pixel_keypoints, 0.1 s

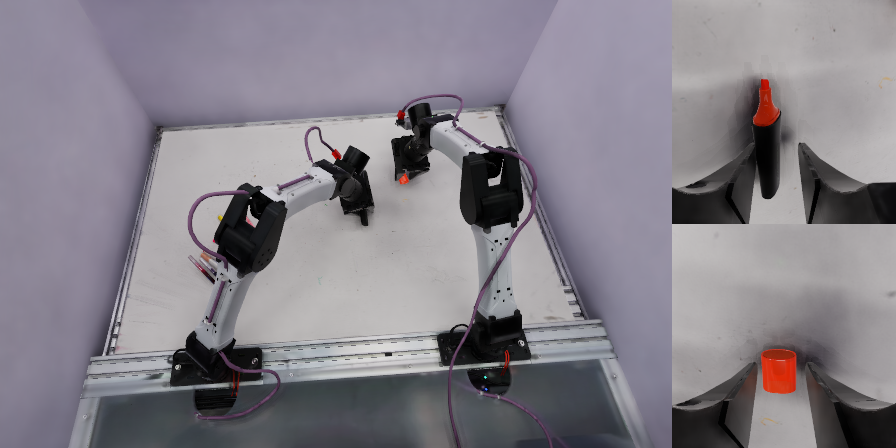R 200 -145 1070, -19 18 97, 97 -12 21, 41. L 79 -42 1013, 35 11 93, 92 -25 -31, 33. Camera 889, -2 -48 -87

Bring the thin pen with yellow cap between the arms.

R588392464560417467582414468 L514455464538464468516472470
